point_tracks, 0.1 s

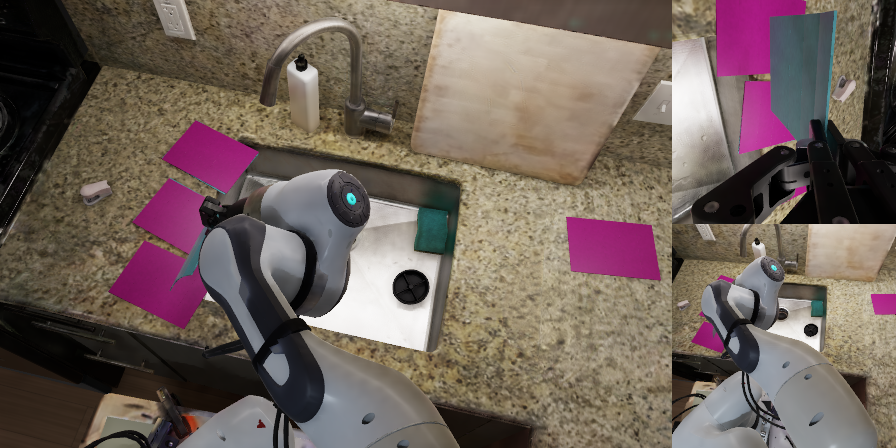R -201 12 904, -63 12 76, -69 -53 -49, 2. Camera 1023, 0 -46 -89
0: (251.5, 222.1, 0.812)
1: (219.2, 234.8, 0.909)
2: (208.6, 227.8, 0.898)

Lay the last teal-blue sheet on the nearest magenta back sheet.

0: (245.6, 230.4, 0.818)
1: (213.1, 245.1, 0.913)
2: (203.2, 238.9, 0.903)
